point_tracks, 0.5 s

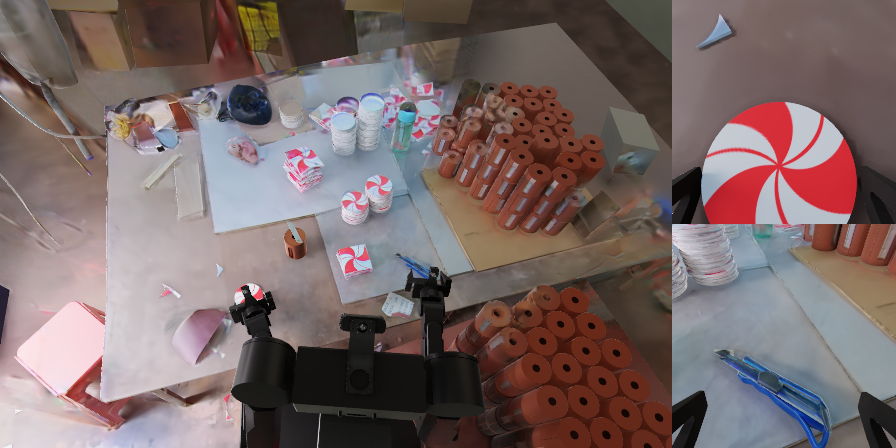R 308 169 1410, 7 -59 80, 100 8 -3, 99. L -302 263 1445, -34 -31 89, 91 -34 23, 99. Camera 1384, 2 -53 -85
0: (429.9, 299.2, 1.313)
1: (408.6, 271.9, 1.412)
2: (443.5, 274.8, 1.408)
10: (255.6, 316.6, 1.338)
11: (266.1, 292.7, 1.458)
12: (233.4, 305.6, 1.431)

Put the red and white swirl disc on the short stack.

10: (253.9, 315.1, 1.341)
11: (264.5, 291.4, 1.462)
12: (231.9, 304.4, 1.434)
